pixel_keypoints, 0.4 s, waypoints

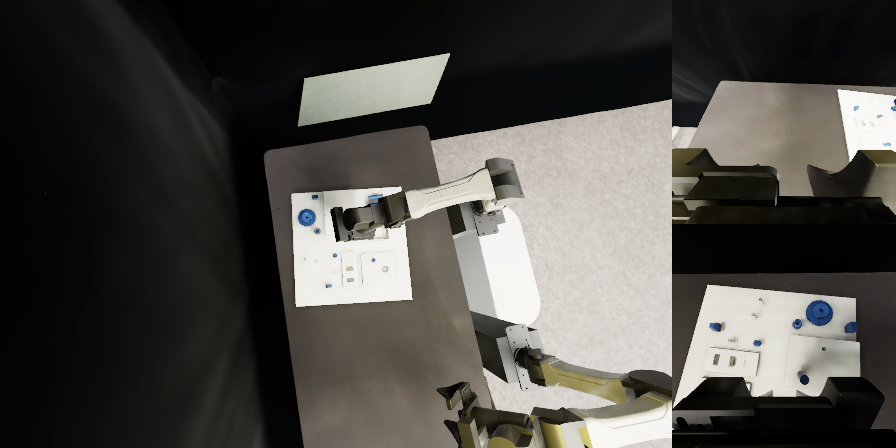R 70 19 987, -47 24 85, -18 -97 18, 34. L 270 450 769, -72 23 65, -19 -97 14, 73. Camera 1058, -1 -16 -99

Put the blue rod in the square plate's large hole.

R535482498516508502514484501 L659782500604742500613800500
